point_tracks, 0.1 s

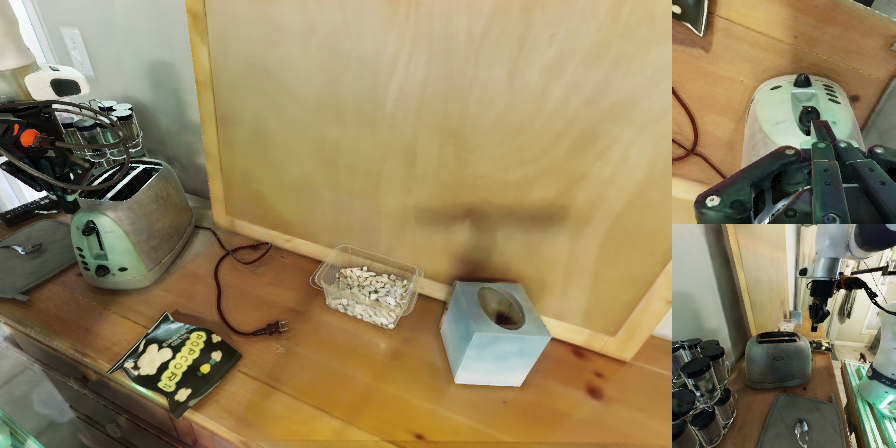R -434 -31 562, -6 77 64, -100 -7 -1, 0. Camera 533, 6 -82 -57
0: (33.4, 136.5, 0.486)
1: (76.4, 205.4, 0.562)
2: (64.1, 204.5, 0.562)

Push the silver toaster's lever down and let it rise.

0: (40.2, 146.8, 0.498)
1: (81.4, 213.0, 0.574)
2: (69.4, 212.2, 0.574)
